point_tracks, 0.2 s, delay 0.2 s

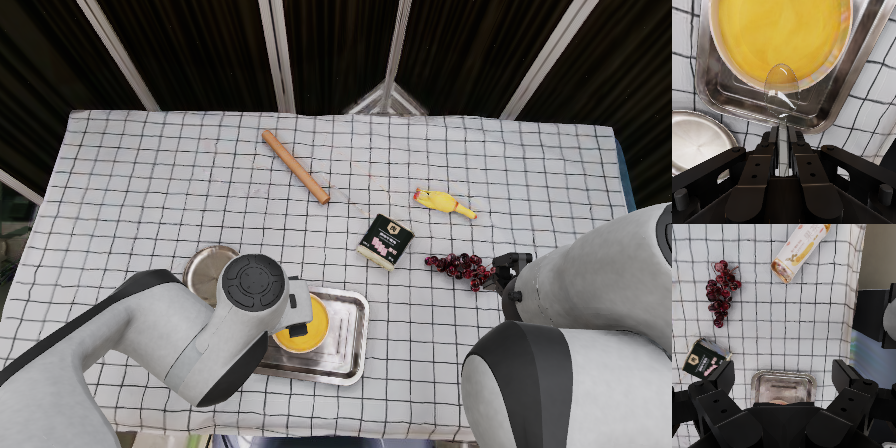R 215 131 544, -3 35 94, -4 94 -35, 85. L -157 191 736, -21 39 90, 19 92 -35, 8. Camera 858, 2 -36 -93
0: (539.5, 306.4, 0.431)
1: (490.6, 282.3, 0.562)
2: (498.6, 361.4, 0.525)
10: (251.5, 316.0, 0.628)
11: (251.3, 335.6, 0.731)
12: (249.5, 320.5, 0.741)

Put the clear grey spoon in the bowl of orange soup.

10: (278.6, 311.5, 0.634)
11: (270.8, 329.9, 0.736)
12: (269.4, 319.0, 0.743)
